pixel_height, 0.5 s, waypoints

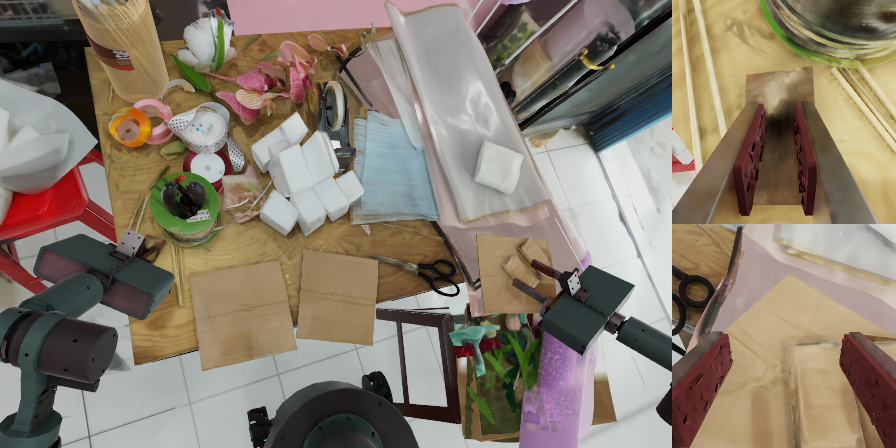R 529 647 115, -49 63 60, 78 1 63, 50. L -156 702 137, 20 85 48, 92 0 -38, 12. Camera 721, 22 94 28, 97 -23 0

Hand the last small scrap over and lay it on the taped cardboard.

R529276070500500499501 L150262018499501501498
